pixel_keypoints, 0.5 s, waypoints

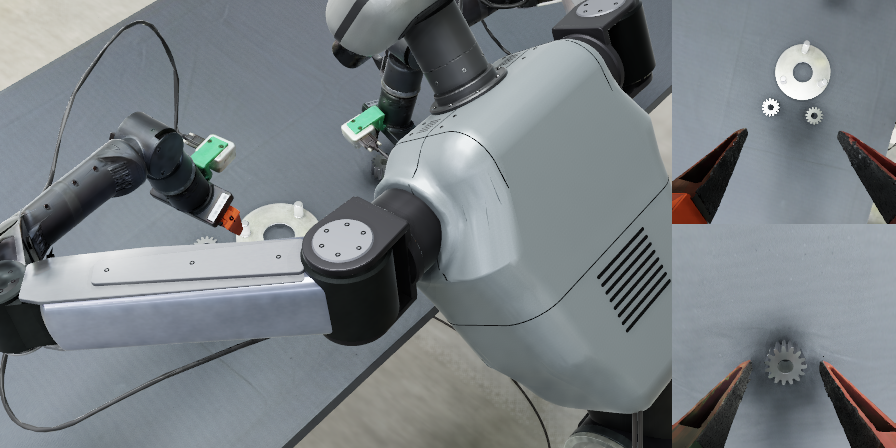R 85 -113 1660, -16 72 68, -55 -63 55, 64. L -183 -9 1413, 19 36 91, 86 40 -33, 94. Camera 1218, 0 -65 -76

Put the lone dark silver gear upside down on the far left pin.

R564326507563433507536390506 L344440500
